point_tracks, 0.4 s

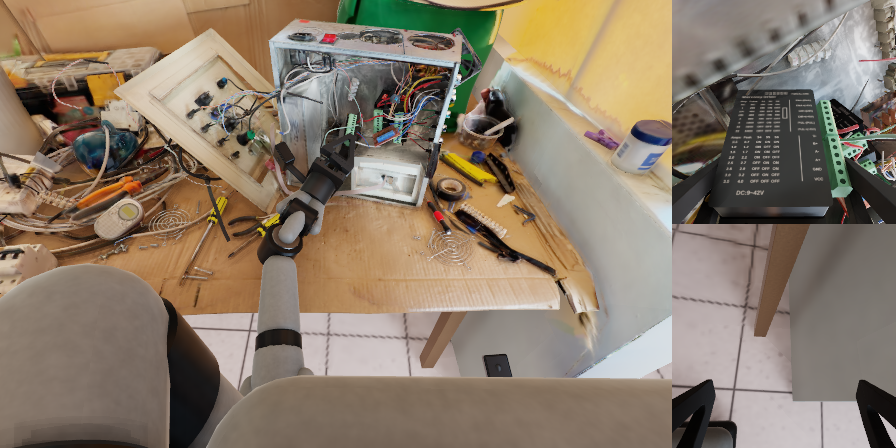R 325 345 709, 15 -7 99, 98 -14 -16, 89. L 17 -153 670, 48 -81 35, 26 -25 -93, 70. Base. Camera 497, 1 -68 -73
0: (508.4, 422.3, 0.591)
1: (461.6, 386.8, 0.718)
2: (515.1, 383.5, 0.701)
10: (314.5, 194.0, 0.628)
11: (351.1, 137.0, 0.628)
12: (338.3, 157.7, 0.712)
base: (0.000, 0.000, 0.000)

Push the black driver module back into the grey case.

10: (316.0, 195.0, 0.627)
11: (351.8, 141.1, 0.637)
12: (341.6, 157.2, 0.703)
